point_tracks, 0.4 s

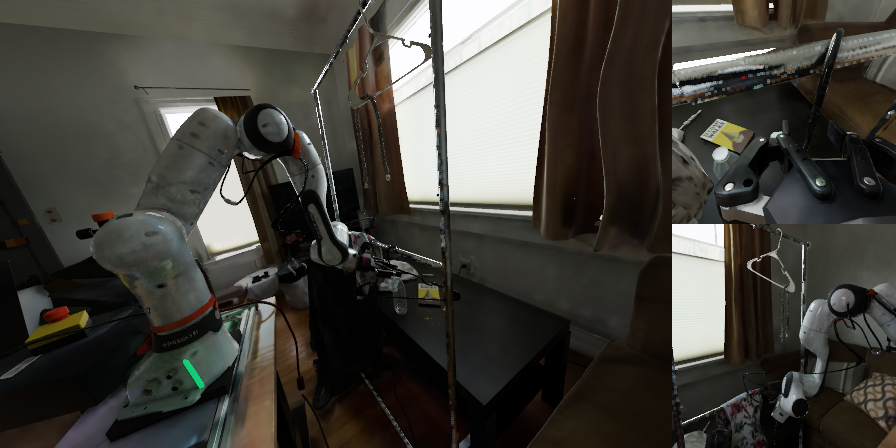R 240 185 742, 97 23 2, -3 22 -97, 54. Camera 711, -18 -96 -23
0: (367.4, 263.9, 0.739)
1: (394.3, 266.6, 0.778)
2: (399.7, 275.4, 0.706)

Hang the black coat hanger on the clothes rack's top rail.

0: (367.9, 264.1, 0.738)
1: (394.7, 267.3, 0.778)
2: (400.0, 276.5, 0.706)
